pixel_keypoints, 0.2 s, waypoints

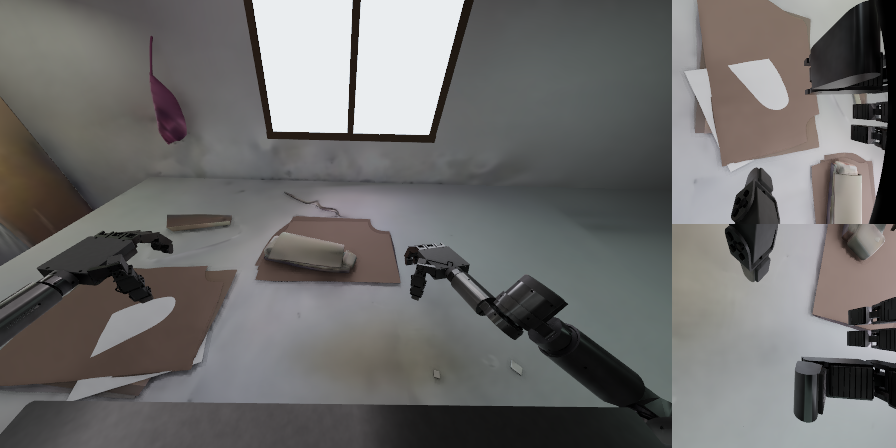R 268 179 701, -17 81 55, -41 45 -79, 120, tips -60 -29 152, -101 -167 146, -76 -186 143, -6 -90 64. L -480 130 551, 15 77 62, -40 -53 75, 123, tips -61 49 146, -93 189 127, -70 212 123, -11 105 32. Base. Camera 681, 1 -79 -61

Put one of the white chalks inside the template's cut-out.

R599542500585562505580608494t500500500i501501500m501501500r500500501 L274526500318548505304611494t500501500i500500500m501499501r500500500 B480500500
